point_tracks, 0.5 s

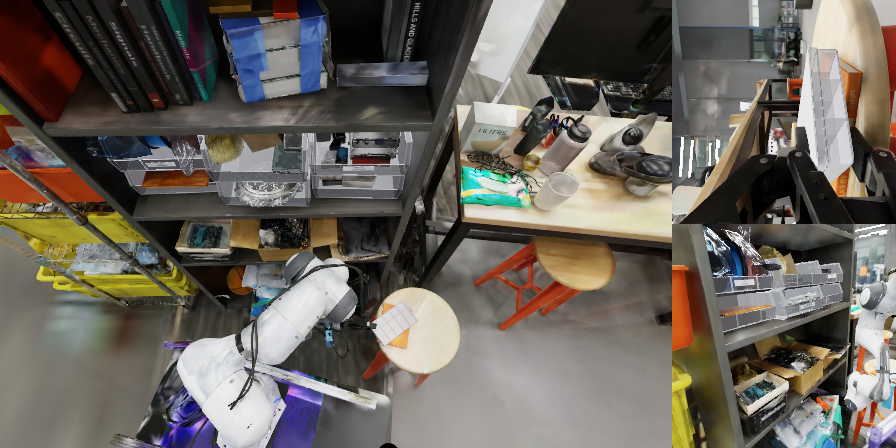R 144 400 1320, 98 18 -10, 0 49 87, 33. Camera 1055, 0 -49 -87
0: (342.7, 320.7, 1.331)
1: (373.7, 325.5, 1.297)
2: (372.4, 328.6, 1.343)

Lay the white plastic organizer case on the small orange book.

0: (334.6, 321.4, 1.330)
1: (365.7, 324.6, 1.293)
2: (364.6, 328.2, 1.346)
